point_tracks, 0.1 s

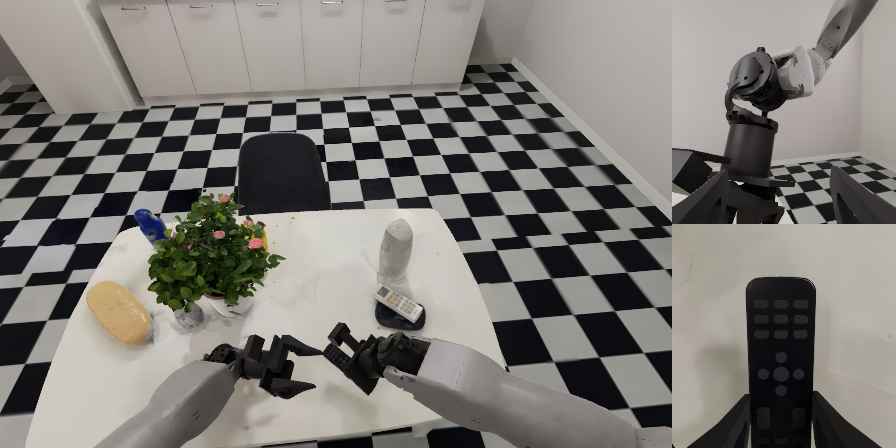R 38 332 768, -38 44 81, 58 -57 58, 37. L -44 283 650, 92 -9 -37, -18 75 -64, 61. Base. Camera 862, 0 -66 -75
0: (377.6, 362.1, 0.670)
1: (345.5, 377.8, 0.751)
2: (359.0, 357.3, 0.784)
10: (261.9, 364.5, 0.695)
11: (308.6, 390.5, 0.624)
12: (317.9, 347.9, 0.676)
base: (0.000, 0.000, 0.000)

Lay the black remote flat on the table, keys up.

0: (376.2, 367.4, 0.687)
1: (352.9, 377.5, 0.780)
2: (357.5, 370.4, 0.791)
10: (264.0, 367.8, 0.694)
11: (310.7, 394.1, 0.623)
12: (320.0, 351.0, 0.675)
